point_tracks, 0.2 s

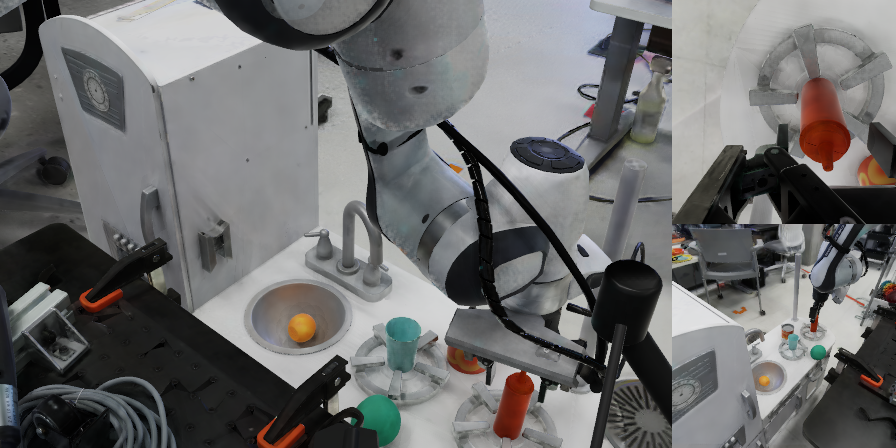R 221 196 923, 7 76 64, -89 -24 38, 61. Camera 809, 0 -80 -60
0: (526.3, 317.4, 0.846)
1: (549.9, 395.5, 0.908)
2: (485.0, 374.1, 0.938)

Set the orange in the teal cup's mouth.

0: (527.0, 311.7, 0.840)
1: (550.1, 390.7, 0.902)
2: (485.5, 369.5, 0.933)
